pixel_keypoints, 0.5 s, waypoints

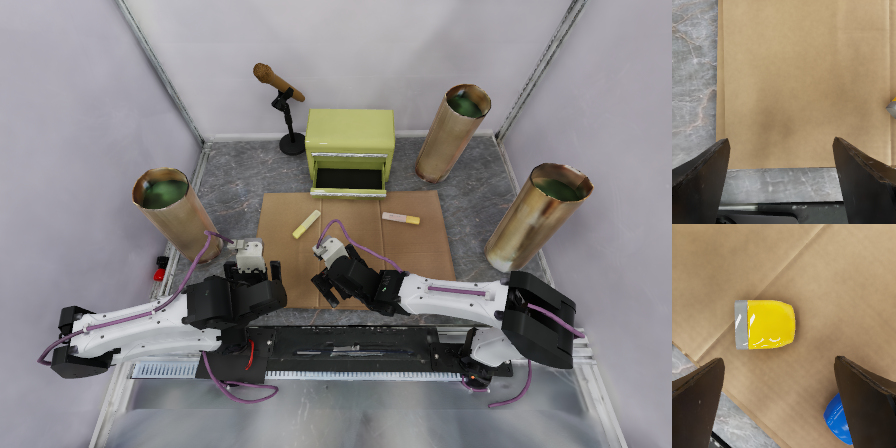R 1 147 810, -48 -13 87, 72 -63 30, 83. L -187 143 767, 2 -35 94, 100 -2 -3, 75. Camera 853, -3 -49 -87

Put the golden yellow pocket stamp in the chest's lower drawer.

R523600495482600489511558495 L413626500447583499409583501
